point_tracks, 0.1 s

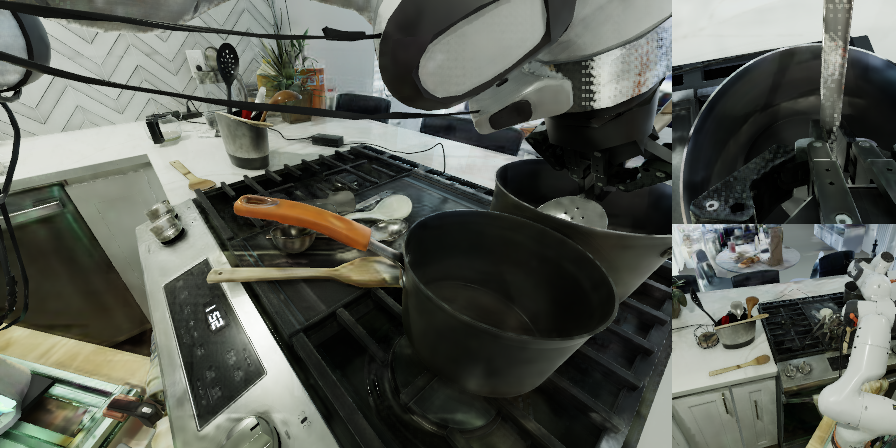R 311 -45 323, 62 45 64, 43 49 -76, 13. Camera 311, -3 -83 -55
0: (595.4, 115.2, 0.247)
1: (580.8, 181.4, 0.336)
2: (612.6, 192.0, 0.311)

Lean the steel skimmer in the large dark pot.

0: (576.6, 148.9, 0.267)
1: (574.1, 202.9, 0.351)
2: (591.8, 209.8, 0.336)
